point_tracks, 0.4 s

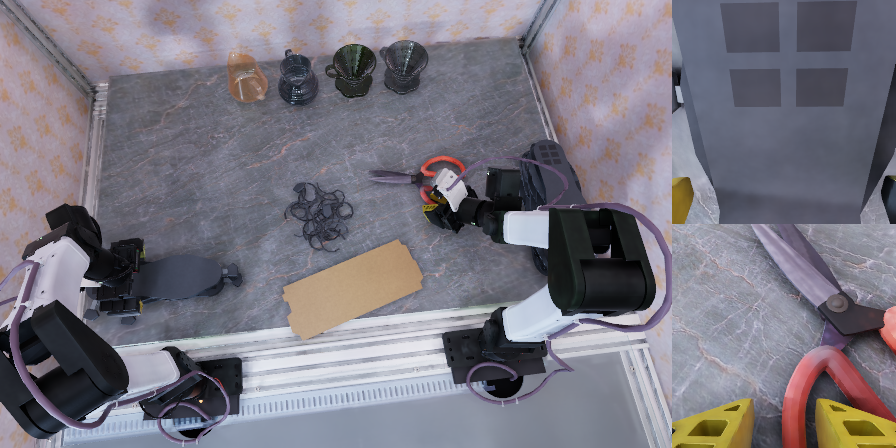R 218 -48 927, -61 -20 76, 58 -77 26, 28. L -412 119 842, 2 34 94, -10 -94 34, 92. Camera 878, -2 -33 -94
0: (477.3, 212.8, 0.836)
1: (425.6, 211.2, 0.921)
2: (436.6, 195.3, 0.933)
10: (105.9, 267.5, 0.729)
11: (139.7, 255.1, 0.861)
12: (136.3, 308.1, 0.823)

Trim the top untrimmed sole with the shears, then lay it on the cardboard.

0: (477.3, 213.3, 0.839)
1: (429.8, 207.0, 0.930)
2: (434.4, 200.6, 0.935)
10: (105.9, 267.3, 0.730)
11: (139.6, 254.7, 0.862)
12: (136.3, 308.1, 0.824)
